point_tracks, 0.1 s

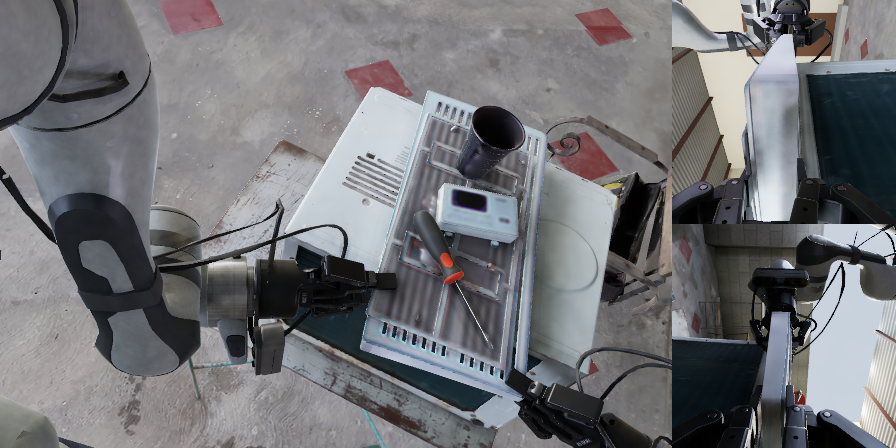R 220 199 709, -83 -54 13, 18 -48 -86, 21. L 62 84 743, 99 2 17, -15 51 84, 36. Camera 1007, 14 -52 -85
0: (598.3, 440.6, 0.694)
1: (505.6, 387.5, 0.726)
2: (520.3, 379.9, 0.691)
10: (291.6, 288.7, 0.723)
11: (378.6, 297.1, 0.767)
12: (388.2, 279.3, 0.720)

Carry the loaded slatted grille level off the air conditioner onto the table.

0: (600.6, 438.7, 0.690)
1: (510.9, 383.7, 0.714)
2: (518.1, 380.0, 0.697)
10: (292.0, 287.9, 0.722)
11: (382.4, 290.0, 0.750)
12: (385.6, 283.5, 0.733)
